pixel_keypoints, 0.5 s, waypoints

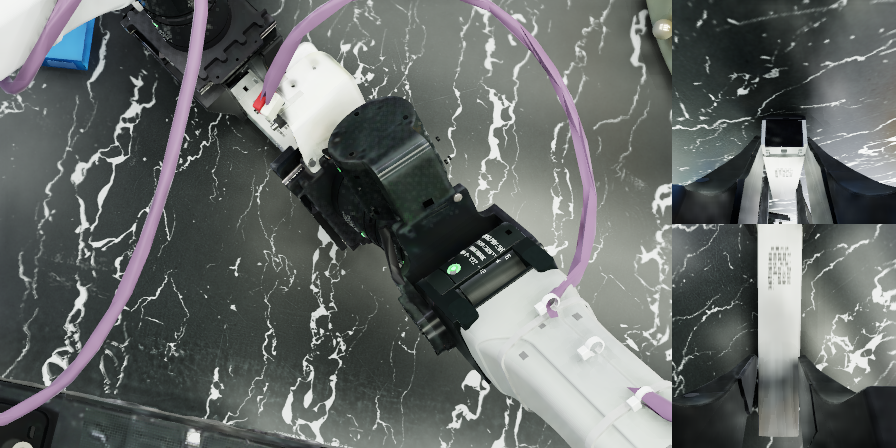R -5 -43 751, -49 -40 77, 71 -70 9, 31. L -77 -116 769, 8 22 97, 71 -70 9, 28. Camera 767, 0 -13 -99

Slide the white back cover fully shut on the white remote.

R609561491499510492553430494 L380220522422282520386333518
